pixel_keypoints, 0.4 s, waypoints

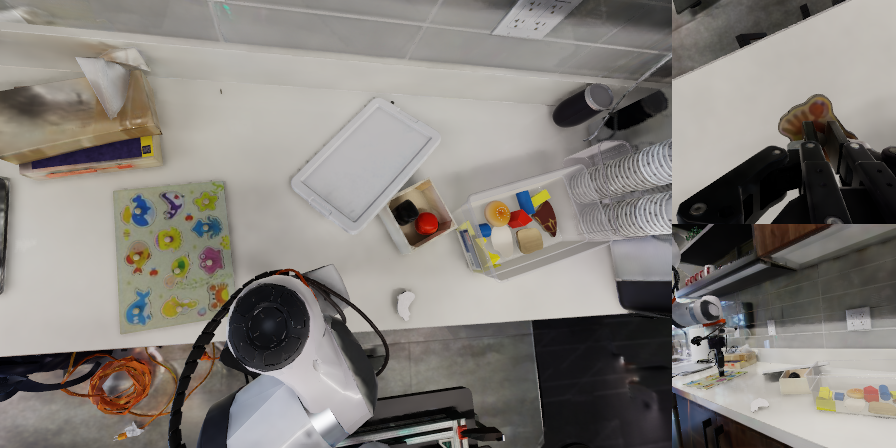R -81 152 588, -7 21 98, -93 -37 1, 11. Camera 700, 17 -16 -97

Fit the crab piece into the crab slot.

R360610487390617486381609489
